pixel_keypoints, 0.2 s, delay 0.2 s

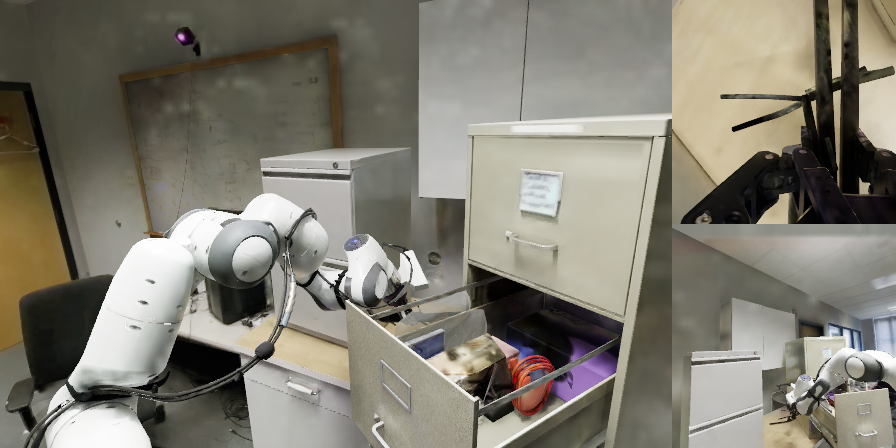R 221 274 1098, 50 67 55, 11 57 -81, 33. Camera 789, -5 -96 -26

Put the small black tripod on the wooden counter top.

R564617547580646530581653555
